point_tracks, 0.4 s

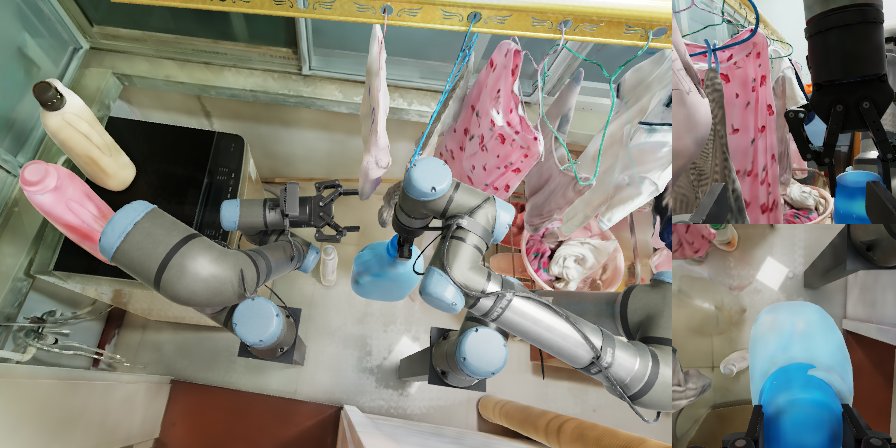R 158 47 985, 2 43 90, -14 90 -42, 49. L 55 -33 970, 100 -3 -5, 2 95 -32, 87. Camera 2103, 0 -37 -93
0: (409.5, 222.2, 0.877)
1: (403.3, 230.7, 1.000)
2: (401.2, 257.4, 0.971)
10: (308.7, 211.9, 0.976)
11: (360.3, 231.9, 0.953)
12: (358.8, 189.1, 0.987)

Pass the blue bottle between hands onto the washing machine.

0: (422.0, 215.4, 0.848)
1: (412.8, 229.7, 0.965)
2: (411.2, 241.7, 0.954)
10: (335.8, 225.8, 0.993)
11: (382.0, 255.7, 0.965)
12: (388.4, 214.1, 1.004)
